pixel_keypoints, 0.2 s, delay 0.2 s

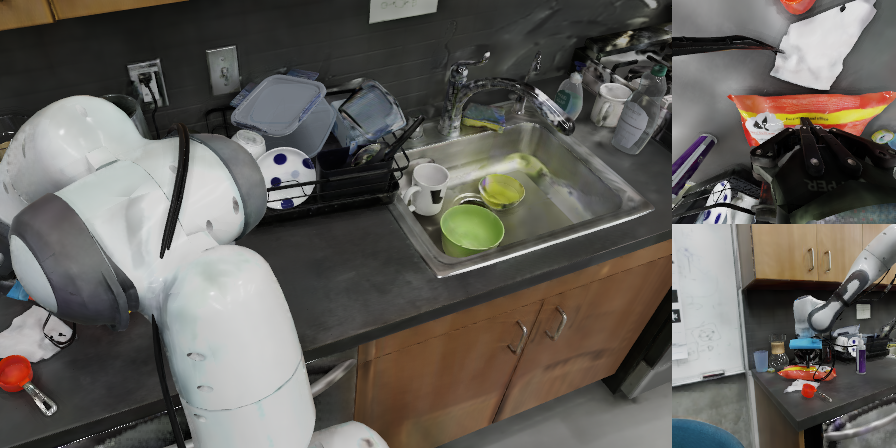R -491 93 1047, 6 53 85, -95 -23 22, 0. Camera 881, 2 -71 -70

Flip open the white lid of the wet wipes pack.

R191526501229578502223574501
